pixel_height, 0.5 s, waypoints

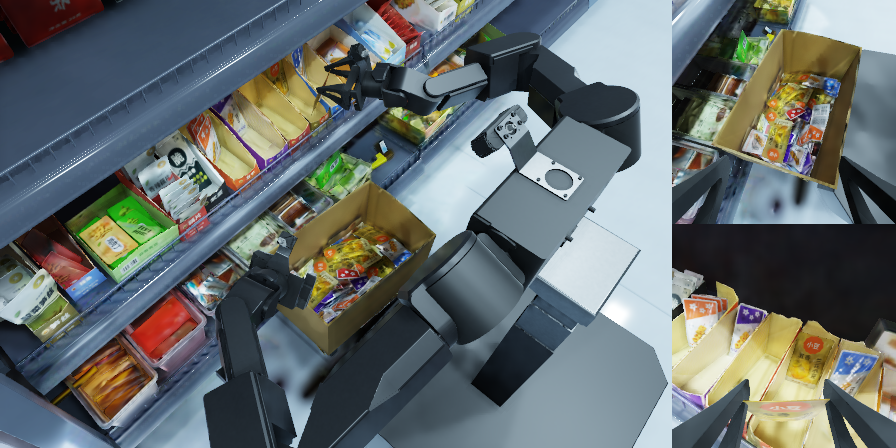R -22 761 894, -94 16 31, 28 -19 94, 57. L -84 912 507, 34 64 69, 89 2 -45, 83. Camera 1455, 0 83 56, 100 0 0

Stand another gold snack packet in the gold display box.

R313080673491499491496 L294270543500500500501
